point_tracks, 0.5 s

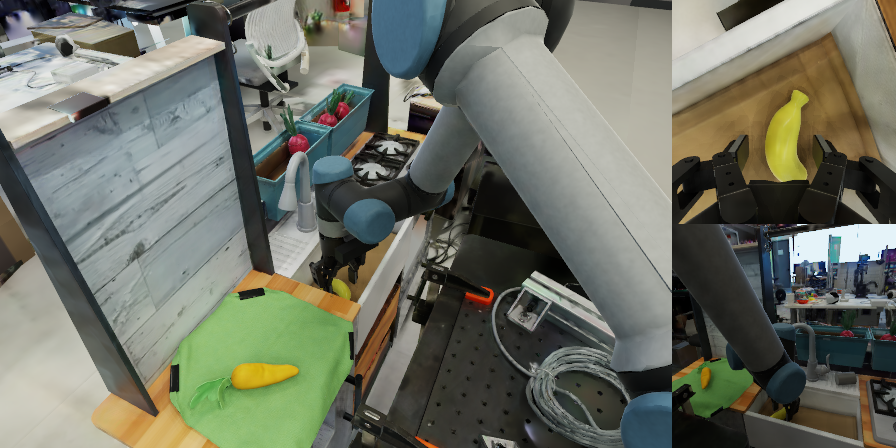R 11 134 981, 6 82 57, -80 38 -47, 58. Camera 663, 0 -77 -63
0: (337.7, 241.2, 0.912)
1: (354.4, 276.4, 0.999)
2: (326.8, 291.9, 0.963)

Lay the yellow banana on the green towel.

0: (337.5, 242.0, 0.915)
1: (347.0, 280.9, 0.992)
2: (334.0, 288.3, 0.974)
